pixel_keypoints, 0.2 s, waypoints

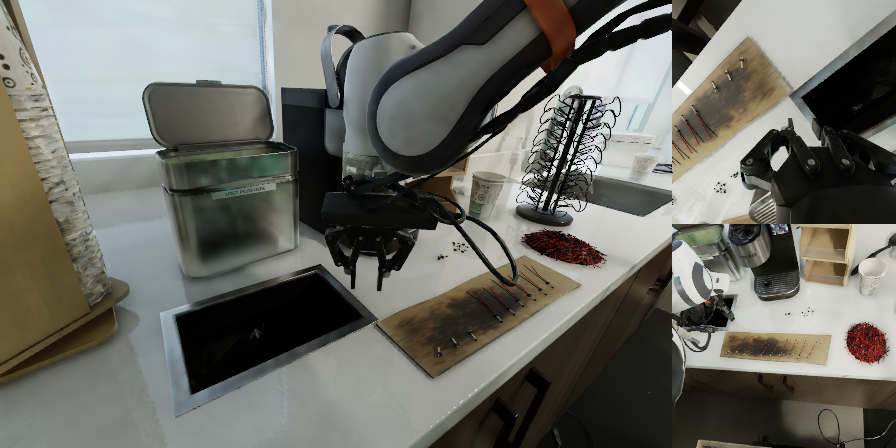R 51 96 490, 0 91 42, -99 -5 11, 39. Camera 331, 4 -91 -42

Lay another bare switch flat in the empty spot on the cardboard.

R591475559598578536562564567
